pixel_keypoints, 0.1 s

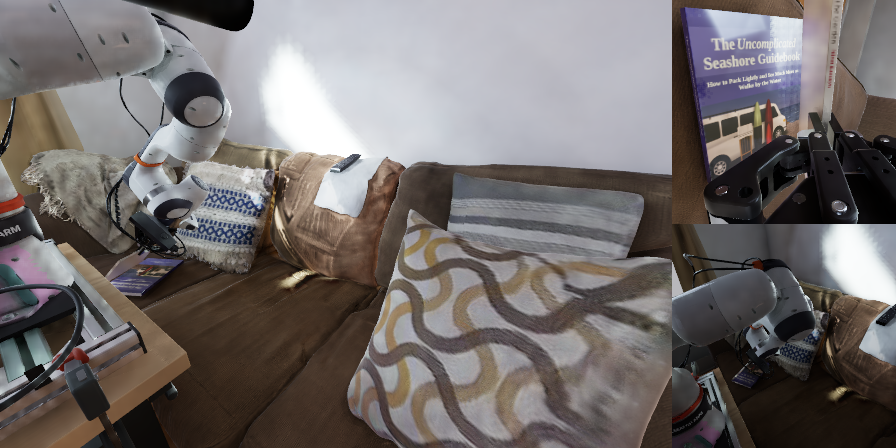R -673 92 931, -73 64 25, -69 -70 -19, 7. Camera 585, -1 -92 -40

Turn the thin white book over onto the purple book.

R328512522312545525307541527
